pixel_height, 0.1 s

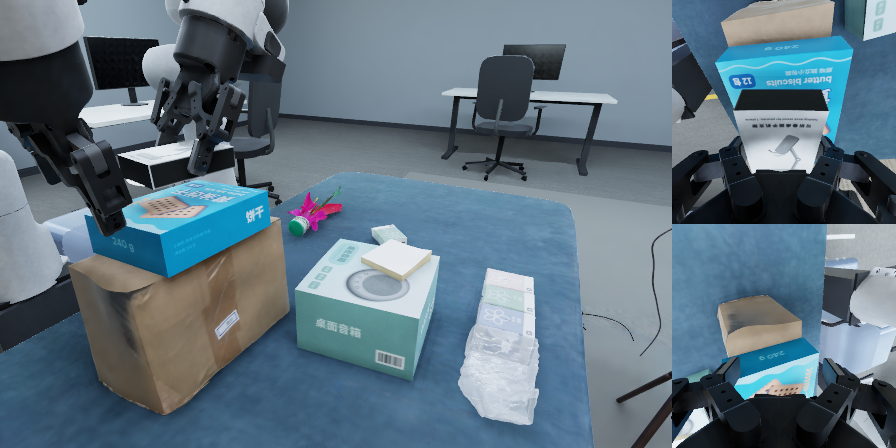R -238 128 343, -16 90 40, -78 -36 51, 85. L -185 116 450, -28 89 -36, 79 1 -61, 65. Camera 373, 0 41 91, 100 -1 0

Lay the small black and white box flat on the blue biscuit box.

L178160257502498498460
